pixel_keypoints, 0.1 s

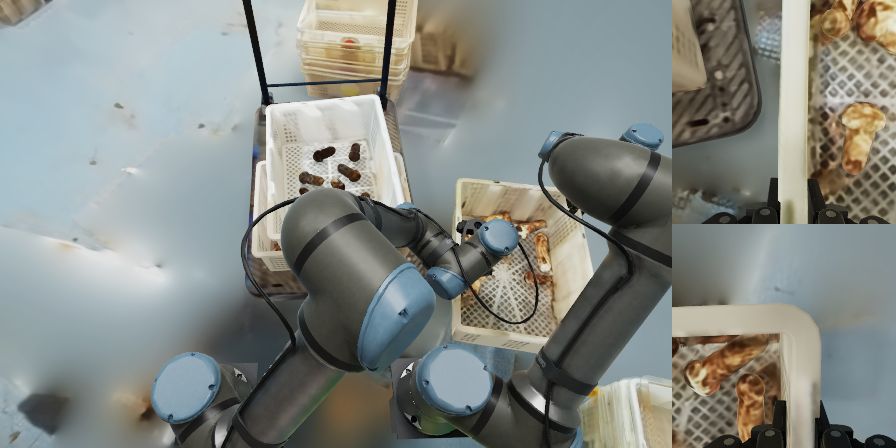R 705 -34 1165, 1 53 85, 99 13 -9, 19. L 330 134 1074, 3 34 94, 99 13 -8, 20. Camera 1366, -1 -52 -85

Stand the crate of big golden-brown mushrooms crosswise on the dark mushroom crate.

R784429426754469433762471433 L637524439629546446621544446
